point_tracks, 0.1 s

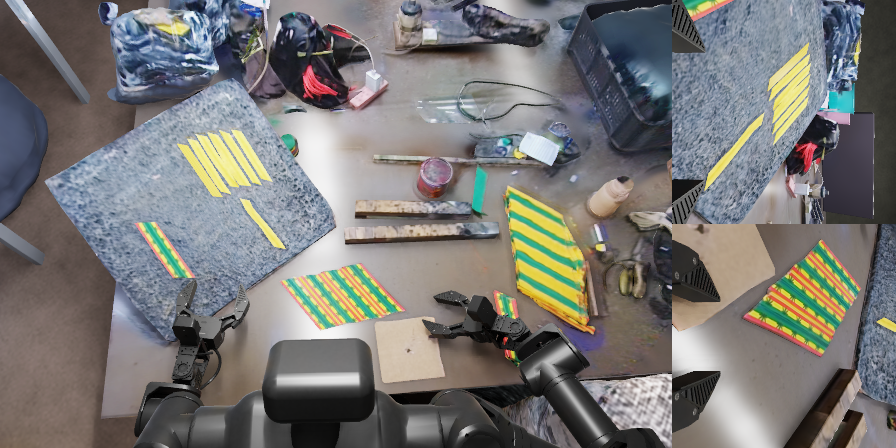R 249 227 1296, -66 -6 75, 48 -79 37, 67. L -283 135 1216, 9 -75 65, 100 9 -4, 108. Camera 1301, 0 -42 -91
0: (471.7, 320.3, 1.206)
1: (424.8, 325.4, 1.280)
2: (438.5, 296.9, 1.312)
10: (207.6, 322.3, 1.138)
11: (246.1, 281.4, 1.214)
12: (194.6, 276.6, 1.219)

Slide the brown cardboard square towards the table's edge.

0: (464.2, 323.3, 1.200)
1: (418.1, 322.1, 1.281)
2: (436.6, 297.0, 1.310)
